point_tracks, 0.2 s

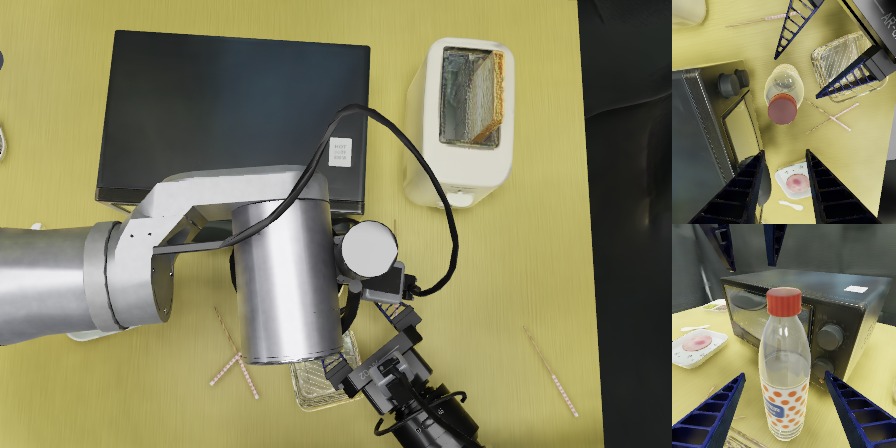R 3 107 710, -62 -74 26, 78 -61 12, 79. L -50 62 619, -1 15 99, -14 98 -15, 43. Camera 872, 4 -15 -99
0: (396.0, 375.9, 0.679)
1: (309.7, 326.5, 0.704)
2: (366.9, 280.5, 0.716)
10: (285.0, 270.7, 0.501)
11: (289.3, 303.6, 0.615)
12: (297.2, 250.5, 0.624)

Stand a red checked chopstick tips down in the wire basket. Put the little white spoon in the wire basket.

0: (403.0, 382.6, 0.675)
1: (316.1, 332.7, 0.703)
2: (374.4, 286.3, 0.715)
10: (270.0, 270.2, 0.503)
11: (278.8, 303.2, 0.617)
12: (285.1, 249.6, 0.627)
